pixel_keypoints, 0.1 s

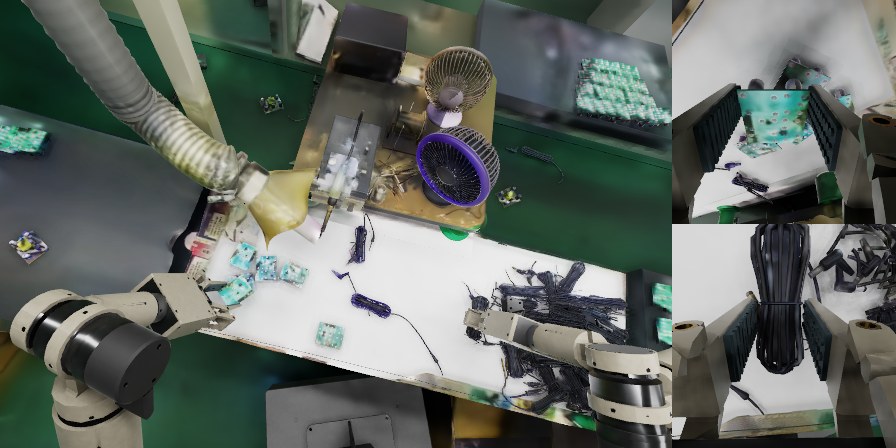R 275 191 646, -5 17 98, 93 36 -1, 29. L -199 134 609, 20 14 97, -61 -76 23, 41. Camera 703, 10 -36 -93

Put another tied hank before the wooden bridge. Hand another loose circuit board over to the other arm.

R653622522611610517630619519 L383626500419614489423630503
